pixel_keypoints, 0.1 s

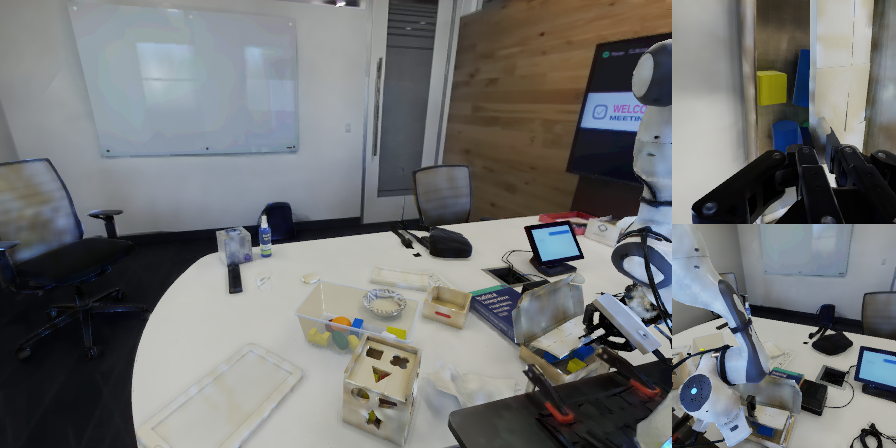R 677 311 879, -23 68 69, -38 -72 58, 15. Camera 679, 2 -93 -36

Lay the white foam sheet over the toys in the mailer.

R786643499756684497748674489
